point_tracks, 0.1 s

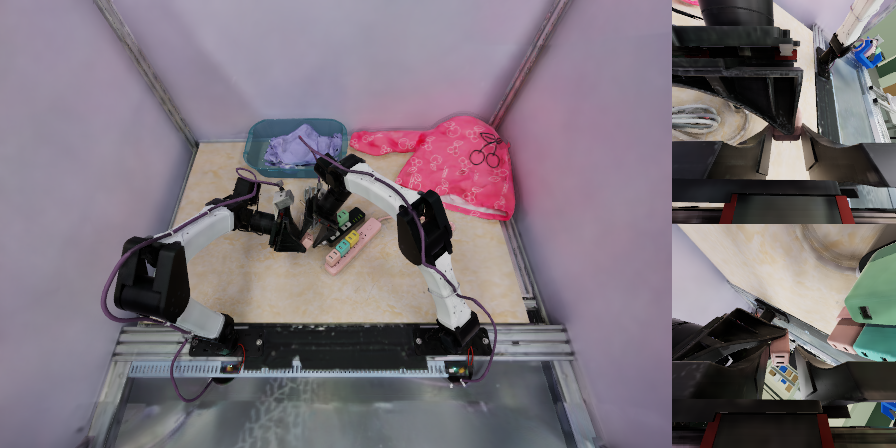R -77 41 811, -58 70 42, 81 45 36, 44. L -94 51 810, 95 22 22, 7 53 -85, 41. Camera 856, -3 -49 -87
0: (333.2, 207.5, 0.761)
1: (298.7, 233.5, 0.800)
2: (318.0, 243.4, 0.823)
10: (258.9, 233.1, 0.784)
11: (302.0, 248.8, 0.784)
12: (302.5, 236.1, 0.836)

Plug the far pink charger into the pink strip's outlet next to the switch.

0: (332.6, 207.7, 0.760)
1: (298.0, 233.8, 0.797)
2: (316.9, 243.8, 0.820)
10: (258.9, 233.1, 0.784)
11: (302.1, 247.1, 0.791)
12: (302.5, 237.5, 0.830)
